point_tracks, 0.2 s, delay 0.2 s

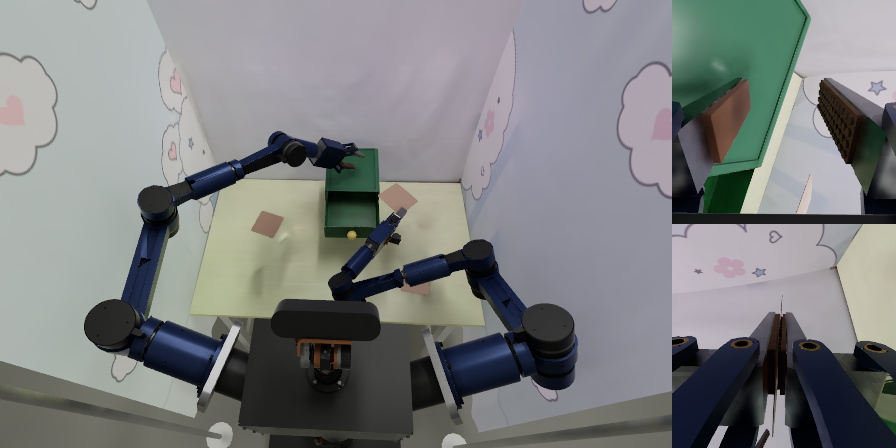R 204 -34 1198, 59 -57 57, -18 59 79, 1. L 68 -214 1300, 69 3 72, 56 -66 -50, 45. Camera 1282, -1 -52 -85
0: (381.4, 236.0, 1.130)
1: (402.7, 211.1, 1.190)
2: (400.6, 215.2, 1.206)
10: (331.2, 154.9, 1.213)
11: (361.7, 153.4, 1.284)
12: (350.5, 167.7, 1.317)

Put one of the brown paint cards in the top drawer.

0: (380.2, 226.8, 1.103)
1: (399.8, 197.5, 1.155)
2: (398.3, 201.4, 1.172)
10: (331.2, 154.9, 1.213)
11: (361.8, 153.4, 1.284)
12: (350.5, 167.7, 1.317)
